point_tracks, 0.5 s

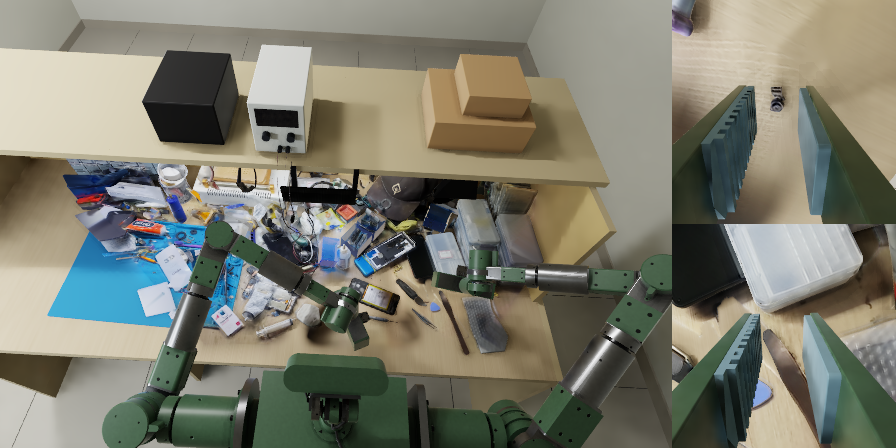R 356 182 1212, 7 12 99, 98 20 -9, 21. L 46 319 1185, 5 53 85, 36 78 -51, 21. Camera 1195, 3 -56 -83
0: (462.7, 285.2, 1.093)
1: (446.3, 282.4, 1.214)
2: (459.8, 285.3, 1.210)
10: (350.7, 317.9, 1.084)
11: (354.0, 337.7, 1.175)
12: (348.7, 324.9, 1.196)

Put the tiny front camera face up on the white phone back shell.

0: (462.7, 285.2, 1.093)
1: (446.4, 282.5, 1.213)
2: (459.6, 285.3, 1.210)
10: (351.9, 319.6, 1.105)
11: (353.6, 339.6, 1.195)
12: (349.0, 326.8, 1.216)
